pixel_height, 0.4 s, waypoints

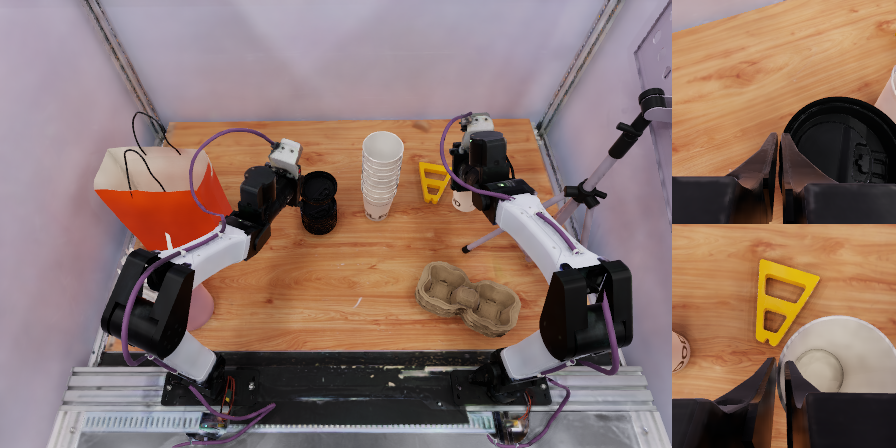R 264 767 603, -5 54 84, 100 -2 7, 5. L -98 775 599, 39 25 89, 92 0 -40, 3. Camera 945, -2 85 52, 100 2 0

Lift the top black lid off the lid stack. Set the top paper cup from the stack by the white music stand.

R457181141503503502497 L300177170500500500497
